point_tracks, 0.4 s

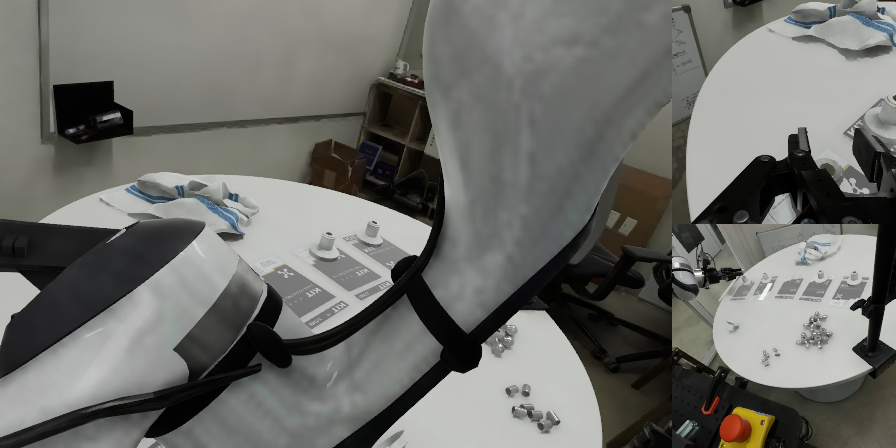R -234 85 477, -33 -11 94, 93 11 34, 38. Camera 403, 25 -88 -41
0: (91.7, 346.9, 0.364)
1: (80.1, 304.4, 0.467)
2: (141.8, 307.1, 0.486)

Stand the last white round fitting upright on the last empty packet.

0: (240.9, 320.6, 0.332)
1: (178.7, 312.3, 0.428)
2: (242.1, 306.4, 0.453)
